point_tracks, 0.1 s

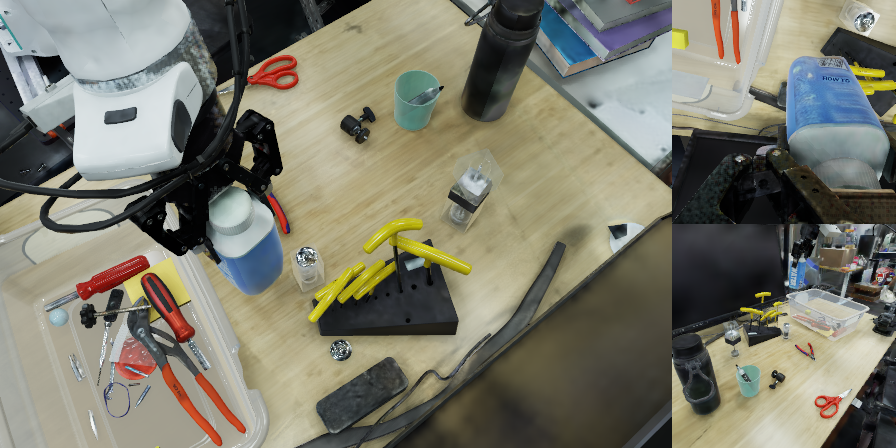R -92 7 546, 20 60 78, 70 -64 31, 61. Camera 823, 1 -45 -89
0: (188.6, 141.2, 0.453)
1: (205.8, 259.5, 0.533)
2: (270.4, 204.5, 0.559)

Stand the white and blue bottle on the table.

0: (265.0, 74.6, 0.453)
1: (289.0, 187.7, 0.542)
2: (316.1, 158.0, 0.556)
